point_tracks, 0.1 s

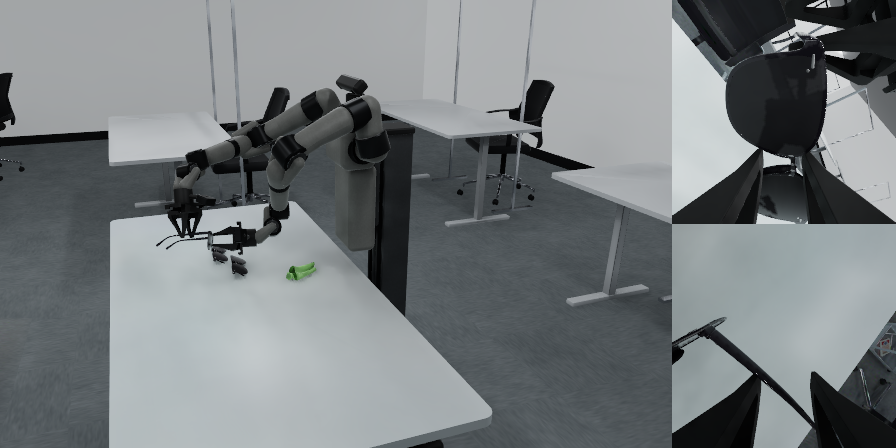R -445 30 1766, 10 99 -5, -51 1 -86, 35. L -386 50 1853, -99 6 -13, -7 -99 11, 28. Base. Camera 840, 0 -94 -34
0: (183.4, 194.2, 1.772)
1: (193.5, 233.8, 1.790)
2: (180.2, 234.2, 1.742)
10: (251.6, 237.8, 1.868)
11: (212.6, 232.5, 1.855)
12: (213.3, 247.6, 1.850)
base: (0.000, 0.000, 0.000)

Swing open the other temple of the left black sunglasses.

0: (183.2, 194.0, 1.769)
1: (193.4, 233.7, 1.786)
2: (179.9, 234.1, 1.739)
10: (251.6, 237.7, 1.868)
11: (212.6, 233.1, 1.855)
12: (213.3, 246.9, 1.851)
